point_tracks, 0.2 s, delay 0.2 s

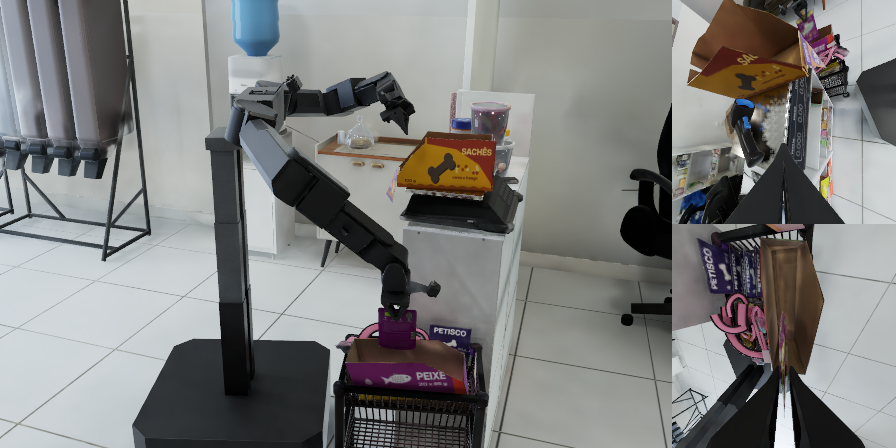R 151 226 1626, 7 82 56, -16 57 -81, 11. L 224 -299 2108, 30 87 -40, -81 45 37, 0. Base. Camera 659, 0 -94 -34
0: (395.8, 277.2, 1.558)
1: (397.0, 310.5, 1.638)
2: (395.9, 318.9, 1.613)
10: (393.1, 102.0, 2.156)
11: (402.9, 132.9, 2.112)
12: (408.1, 129.8, 2.104)
base: (0.000, 0.000, 0.000)

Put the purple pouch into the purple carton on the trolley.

0: (391.5, 304.6, 1.604)
1: (391.4, 336.6, 1.682)
2: (390.5, 343.6, 1.661)
10: (393.2, 102.0, 2.156)
11: (402.8, 132.9, 2.112)
12: (408.1, 129.8, 2.104)
